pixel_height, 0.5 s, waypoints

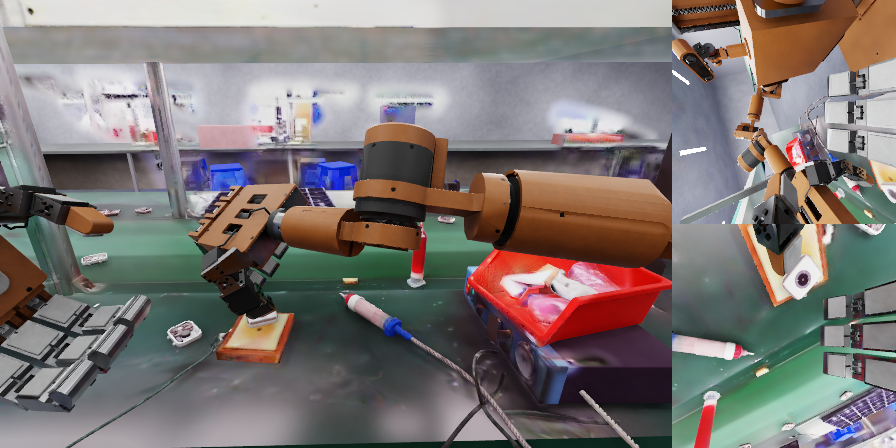R -115 291 456, 44 89 13, 0 15 -99, 61, tips -134 -48 135, -163 -119 133, -138 -146 130, -115 -172 117. L -240 145 284, 92 -37 -15, 23 81 -54, 68, tips -131 54 133, -162 133 129, -136 159 128, -111 184 116. Base. Camera 364, 0 35 94, 100 0 0

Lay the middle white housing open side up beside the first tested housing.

R271308041496503499499i499499500m499499500r500500500 L095262219500500500499t500500500i500500500m500500500r500500500 B500500500
